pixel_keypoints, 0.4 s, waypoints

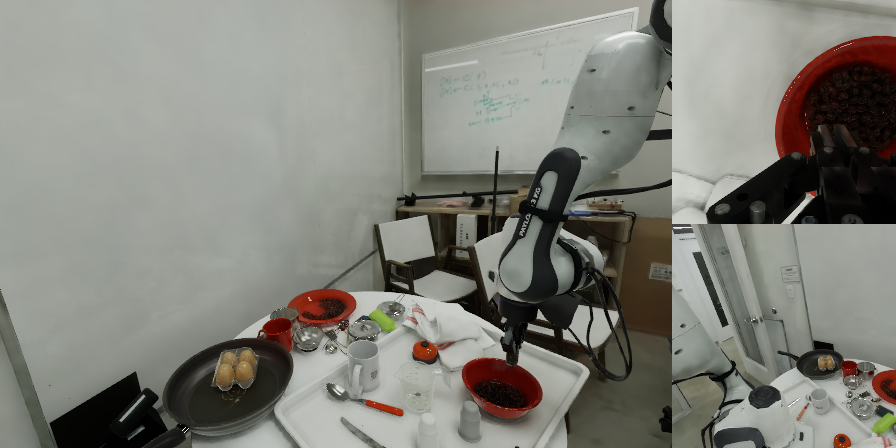R 403 310 743, 5 96 26, -69 22 -69, 8. Camera 606, -6 -97 -24

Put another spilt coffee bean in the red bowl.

R673654494671721488667728496
